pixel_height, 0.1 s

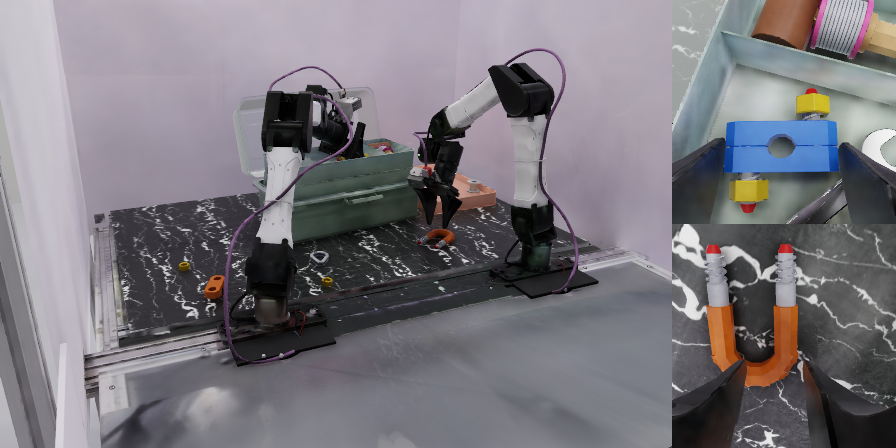R 256 538 1375, -30 87 -40, -78 2 62, 40. L 41 412 1543, 64 43 64, 71 1 -71, 78. Camera 583, 0 37 93, 100 0 0

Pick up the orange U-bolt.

R431231021502499503501 L351145203503500500507
